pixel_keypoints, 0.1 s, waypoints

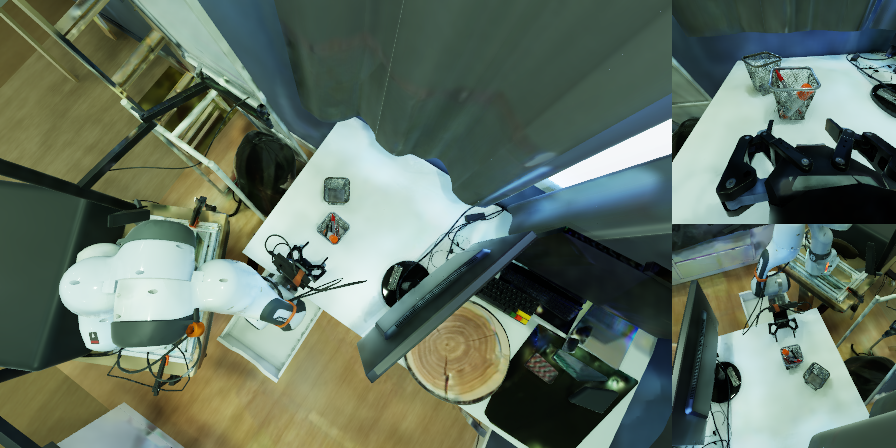R -68 99 1069, 56 -62 55, 78 62 -9, 88. Camera 1143, 0 -16 -99

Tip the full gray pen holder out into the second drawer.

R469561545478514535499540534
